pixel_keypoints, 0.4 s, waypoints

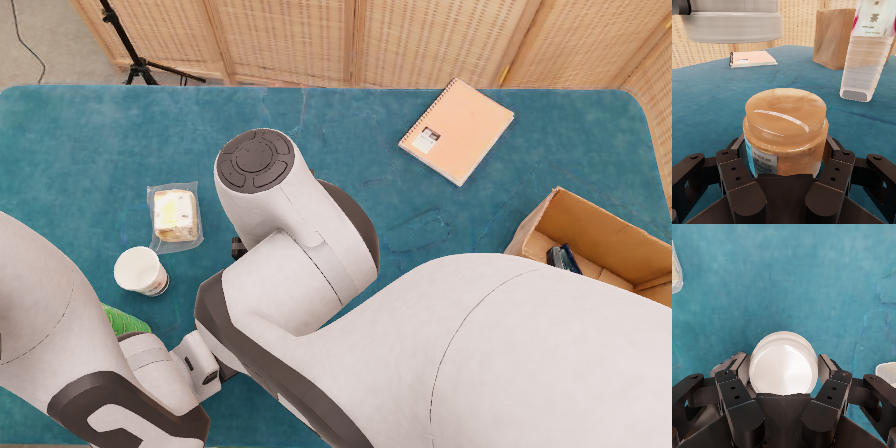R -71 60 709, -1 35 94, 100 -3 2, 67. L -76 154 796, 77 -38 50, 57 76 -31, 67. Camera 823, 0 -38 -93

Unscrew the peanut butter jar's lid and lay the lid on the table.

R451459675444504648470502647 L395691503465654512450620497
